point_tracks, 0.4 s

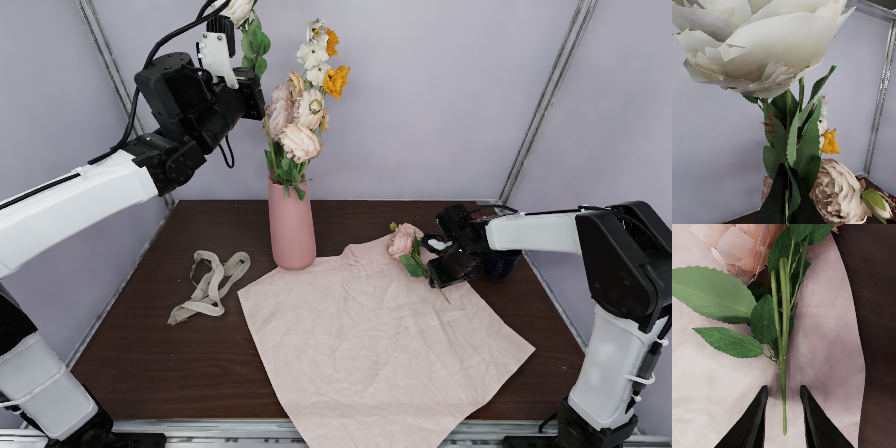R 262 147 812, -12 54 83, 93 -23 29, 34. L -144 -268 560, 31 -77 56, 95 21 -23, 1. Camera 667, 1 -77 -64
0: (459.1, 260.4, 0.713)
1: (429.5, 284.4, 0.805)
2: (447.0, 278.4, 0.820)
10: (220.0, 111.2, 0.493)
11: (260.3, 73.1, 0.558)
12: (249.5, 71.9, 0.563)

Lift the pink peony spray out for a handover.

0: (457.2, 266.8, 0.724)
1: (427.8, 289.7, 0.815)
2: (445.3, 283.7, 0.831)
10: (229.7, 136.4, 0.526)
11: (267.6, 98.4, 0.591)
12: (258.2, 97.3, 0.596)
